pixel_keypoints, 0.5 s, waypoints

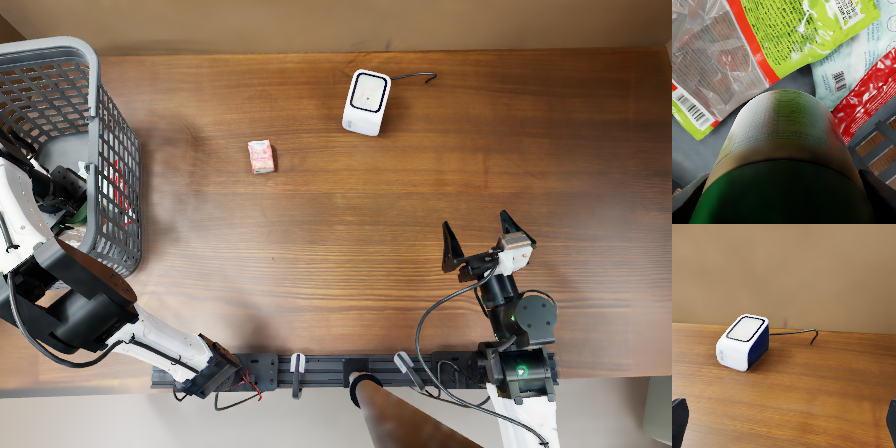R 246 1 734, -19 -92 33, 98 -18 8, 104. L -486 -25 799, -8 20 98, 58 -78 21, 67. Camera 893, 0 -30 -95

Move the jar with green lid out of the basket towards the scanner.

R662600500606510500673491500 L127462219175415249141477262
